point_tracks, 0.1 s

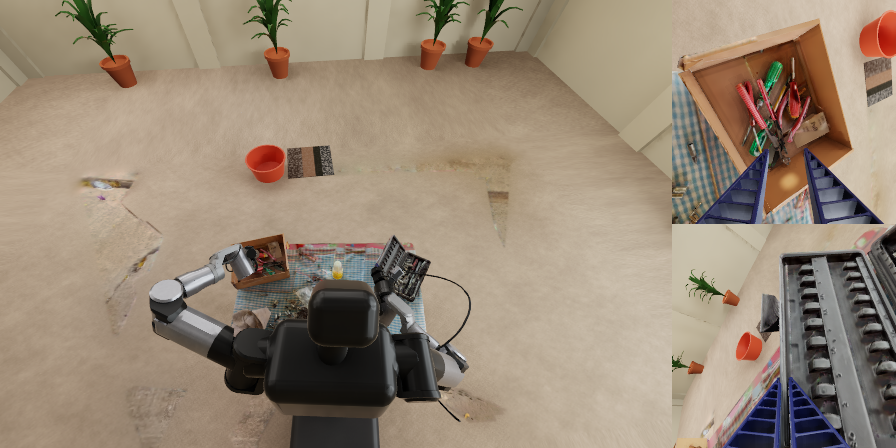R 202 200 1303, 2 -53 85, 59 69 42, 9. L -390 164 1234, -20 10 97, 12 -98 13, 36. Camera 1308, 0 -56 -83
0: (380.7, 282.9, 1.201)
1: (376.1, 263.3, 1.297)
2: (379.2, 267.0, 1.309)
10: (248.1, 260.4, 1.118)
11: (252.1, 253.6, 1.238)
12: (250.1, 265.8, 1.231)

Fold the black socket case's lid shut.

0: (385.1, 285.2, 1.191)
1: (380.1, 263.9, 1.280)
2: (382.1, 267.0, 1.293)
